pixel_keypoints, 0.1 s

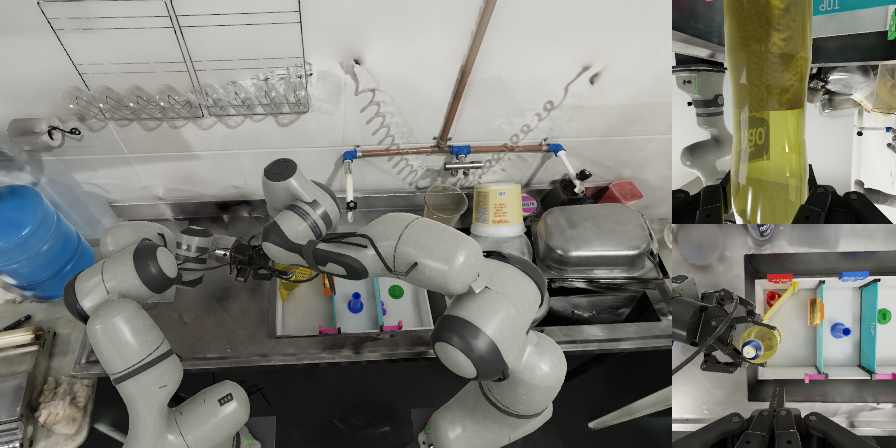R -115 71 1102, 0 51 86, 100 -4 3, 0. L -147 126 1236, 97 20 -14, 25 -80 55, 59. Camera 1250, 0 -56 -83

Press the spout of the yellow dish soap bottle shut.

R457510496456538500466537500 L412540509450545501446560518
